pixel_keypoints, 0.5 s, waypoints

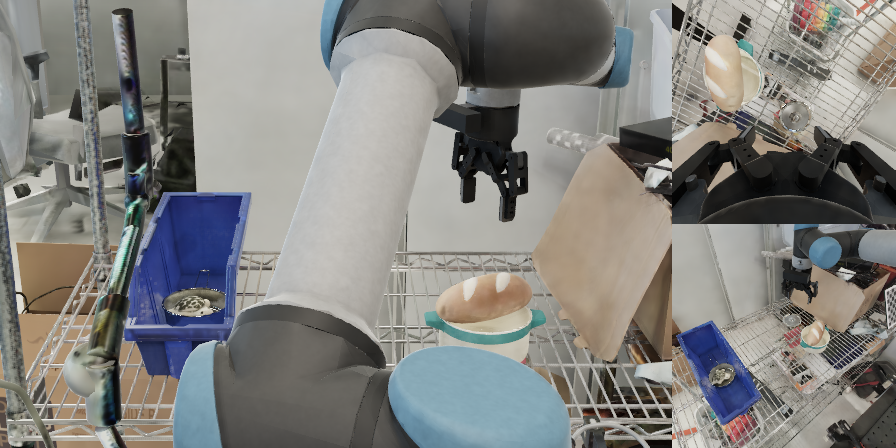R 217 -24 1514, 0 94 35, -49 -30 82, 85. Camera 665, 0 -94 -35

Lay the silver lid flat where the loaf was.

R657334487676472485629441489
